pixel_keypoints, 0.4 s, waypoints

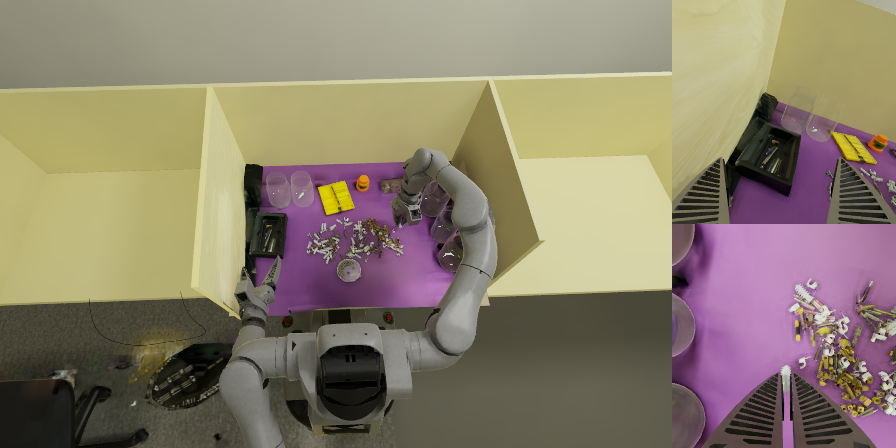R 253 -6 1474, -1 46 89, -98 18 -10, 8. L -254 138 1272, -5 -64 77, 94 -29 -18, 119. Camera 1352, 0 -46 -89

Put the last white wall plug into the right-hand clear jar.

R535449468530469473526468474
